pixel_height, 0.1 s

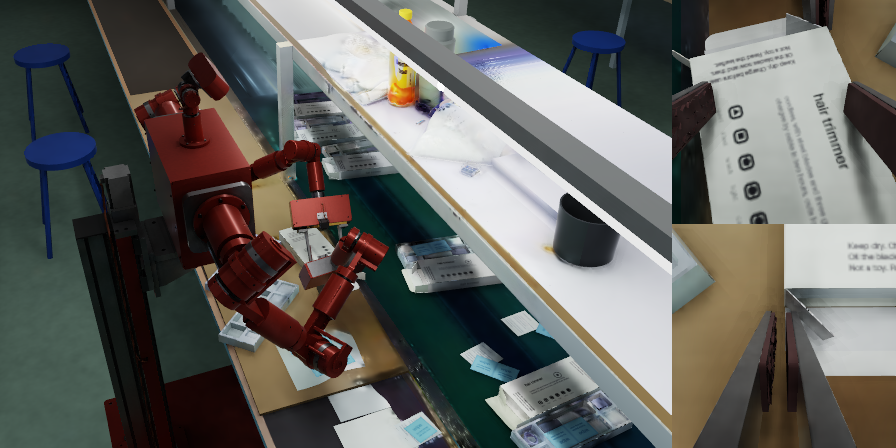R -37 1241 1513, -24 86 45, 89 1 47, 5. L -26 1217 1608, 13 76 -63, -98 0 -20, 80. Camera 1267, 0 56 83, 100 0 0

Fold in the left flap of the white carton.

R327284027500501500499 L327259050500500500499
